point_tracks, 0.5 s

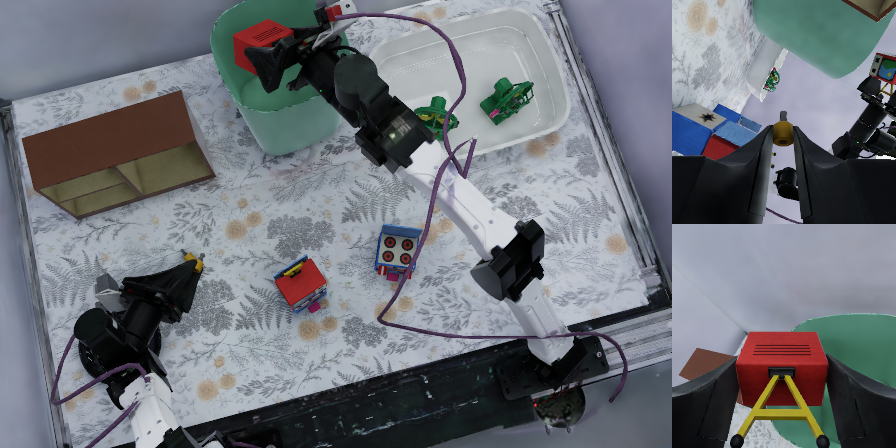R -96 -275 1105, -67 -71 20, 68 -49 55, 76. L -249 76 1247, 35 -80 49, -26 -59 -77, 17. Camera 1387, 0 -23 -97
0: (325.7, 95.1, 1.080)
1: (248.7, 52.8, 1.079)
2: (295.0, 30.5, 1.131)
10: (156.0, 330.1, 1.189)
11: (184.9, 263.0, 1.233)
12: (193.9, 274.7, 1.262)

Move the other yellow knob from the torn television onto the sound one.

0: (328.3, 84.7, 1.106)
1: (263.0, 38.4, 1.115)
2: (289.8, 23.7, 1.141)
10: (156.0, 330.0, 1.189)
11: (187.0, 265.6, 1.240)
12: (191.8, 271.9, 1.255)
